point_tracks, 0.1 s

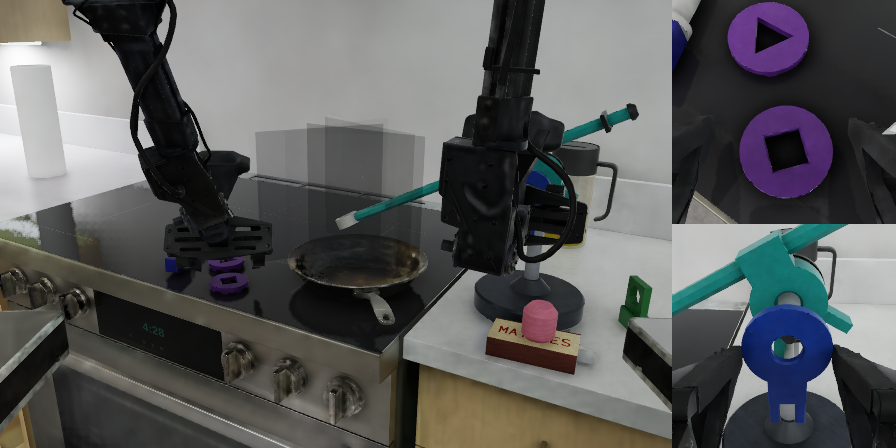R 228 -34 712, 45 -29 84, 89 14 -43, 51. L -168 62 913, -4 34 94, 100 -2 5, 77. Camera 397, 0 -94 -33
0: (506.4, 224.6, 0.610)
1: (497.5, 191.5, 0.727)
2: (558.9, 198.8, 0.697)
10: (214.0, 239.8, 0.800)
11: (257.9, 263.6, 0.916)
12: (194.0, 264.9, 0.911)

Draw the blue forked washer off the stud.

0: (507.2, 223.2, 0.607)
1: (502.5, 190.3, 0.720)
2: (554.1, 196.6, 0.695)
10: (214.0, 239.9, 0.800)
11: (258.2, 263.5, 0.916)
12: (193.6, 265.0, 0.911)
